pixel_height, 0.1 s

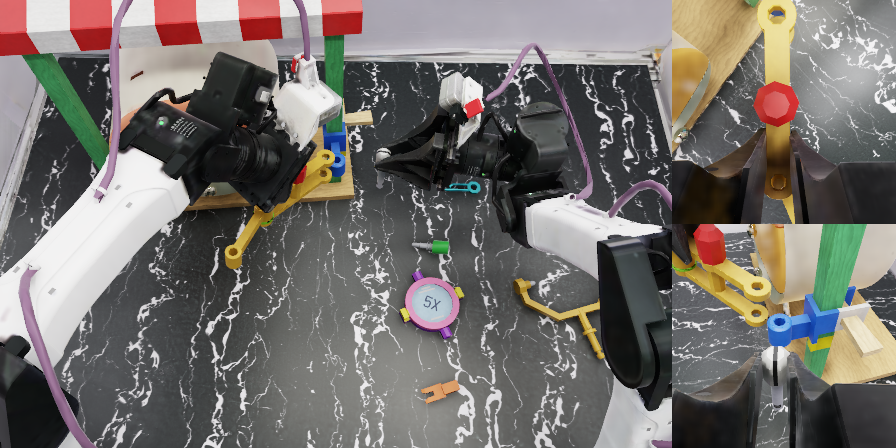R 71 679 441, -98 0 19, 19 1 98, 19. L -70 660 381, 41 82 41, 70 1 -71, 16. Camera 853, 0 90 44, 100 0 0

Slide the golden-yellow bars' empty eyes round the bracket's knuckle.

R387155175500500500481 L283191171498500501484
